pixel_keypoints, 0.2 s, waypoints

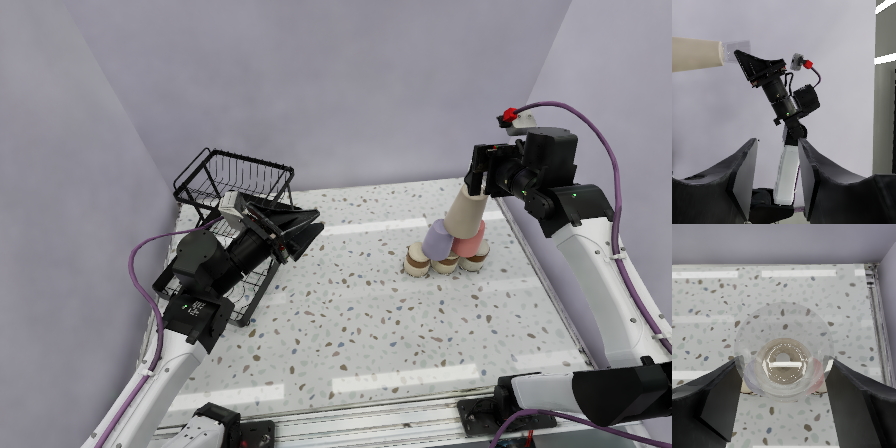R 318 -103 717, -8 -44 89, 99 -10 4, 66. L -41 -6 579, 70 -62 35, -12 -59 -80, 34. Camera 873, -3 -63 -78

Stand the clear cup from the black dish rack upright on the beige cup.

R678460502622431501671425502 L423564500474481504479507496
